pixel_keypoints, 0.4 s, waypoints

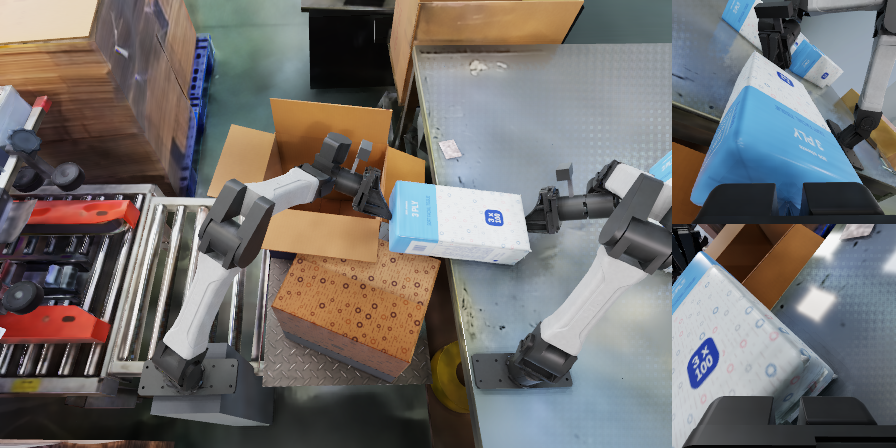R 451 13 973, -81 7 58, 55 -28 79, 0. L 123 -19 949, 93 36 3, -12 39 -92, 0. Camera 1212, 0 -48 -88

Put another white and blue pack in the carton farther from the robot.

R712507504656512478656509481 L490451472538480464539476465
